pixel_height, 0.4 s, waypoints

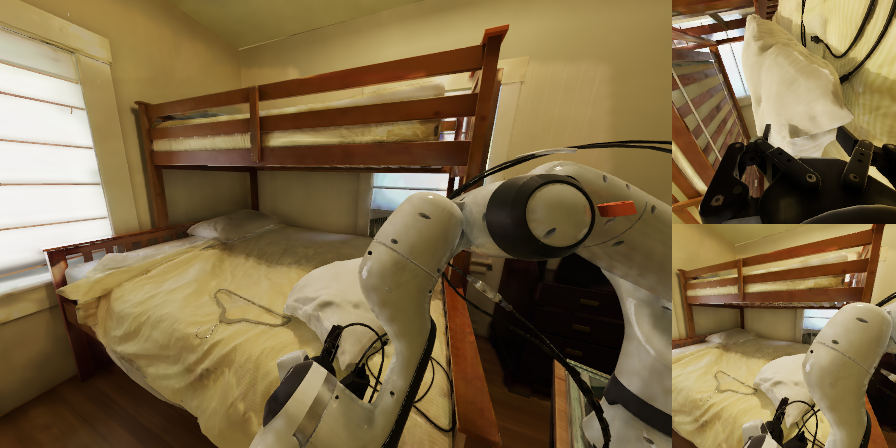R 14 446 515, 31 12 94, -24 97 -5, 88. Camera 536, 1 21 98, 100 -3 0

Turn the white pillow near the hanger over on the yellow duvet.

R337341089500500500496
